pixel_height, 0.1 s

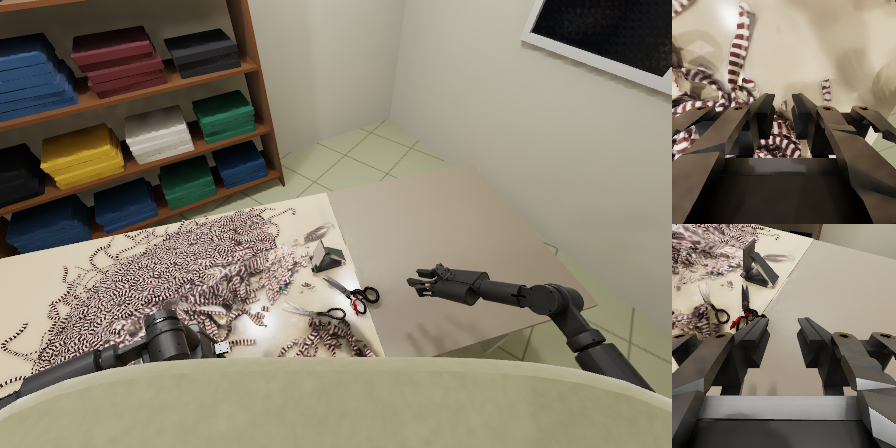R 226 767 424, -48 70 53, 74 1 67, 31. L -342 892 219, 2 100 2, 39 1 -92, 19. Base. Camera 943, -1 77 64, 100 2 0

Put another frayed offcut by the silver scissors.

R417278176500500500501 L222365048500501500501
